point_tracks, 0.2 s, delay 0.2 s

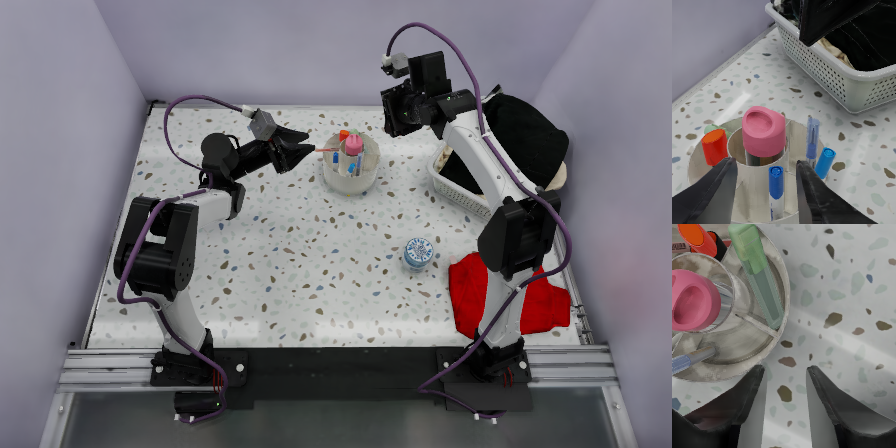R 128 -228 954, -36 -24 90, 88 -41 24, 22. L -65 -181 906, 88 -46 11, 47 79 -40, 29. Camera 945, 3 -47 -88
0: (420.0, 126.3, 0.846)
1: (384.0, 127.9, 0.949)
2: (399.6, 121.5, 0.959)
10: (256.6, 165.7, 0.893)
11: (311.1, 149.2, 0.896)
12: (301.3, 133.3, 0.916)

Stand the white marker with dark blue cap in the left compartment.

0: (418.2, 131.0, 0.862)
1: (383.6, 135.5, 0.967)
2: (398.8, 129.0, 0.978)
10: (256.9, 166.4, 0.893)
11: (311.5, 150.1, 0.897)
12: (301.5, 133.9, 0.918)
